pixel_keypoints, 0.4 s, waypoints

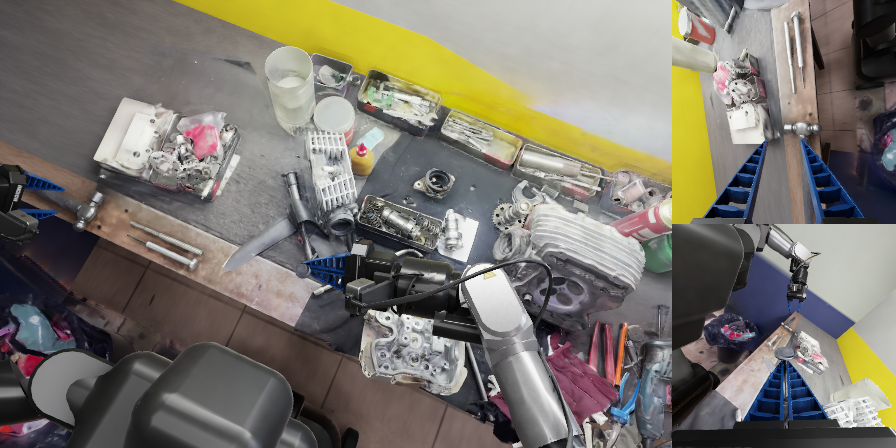R -42 71 806, -94 -12 32, 4 -97 -25, 4. L -531 -45 917, 48 -1 87, -44 86 25, 45. Camera 1004, 0 -28 -96

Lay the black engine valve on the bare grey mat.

R512577502437573459439557458 L150460500214489501225439500
